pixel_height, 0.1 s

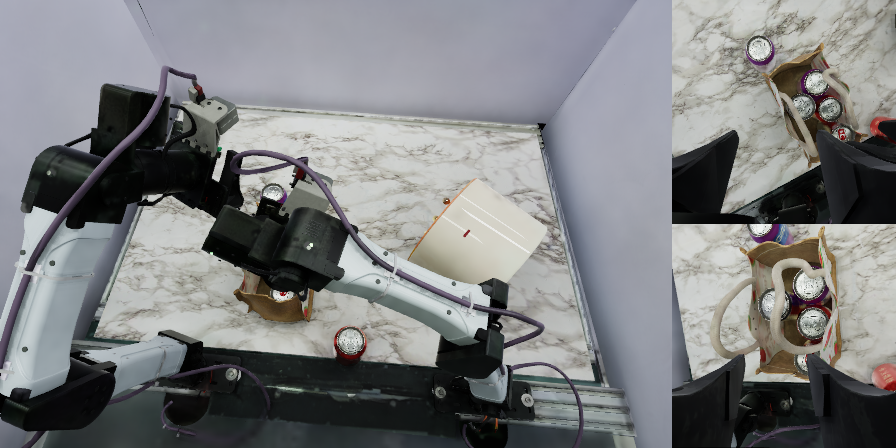R -89 579 276, -11 71 70, 93 32 -18, 58. L -181 515 350, 42 70 58, 84 -4 -55, 73. Camera 855, 1 88 48, 100 -2 0

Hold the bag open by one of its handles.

R283242274501501498499 L214196312491493510501
